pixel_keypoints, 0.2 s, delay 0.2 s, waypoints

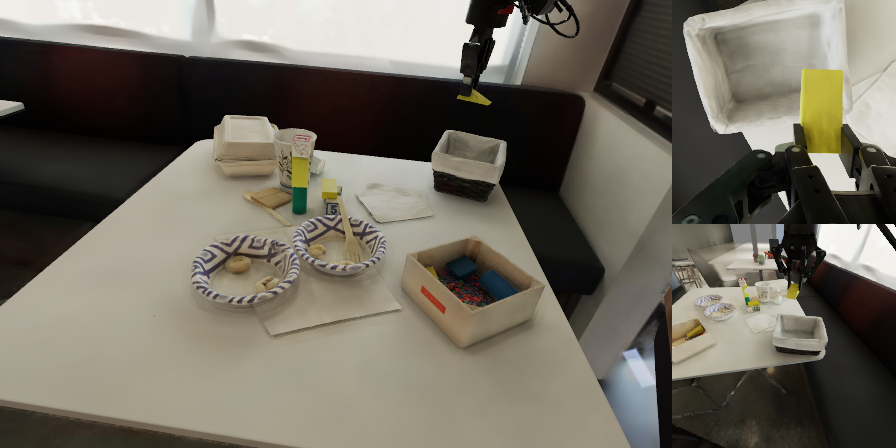R 265 -271 801, -9 84 53, -53 41 -74, 29. Camera 397, 6 -84 -53

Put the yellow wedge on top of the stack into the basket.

R641298620627377600625381628
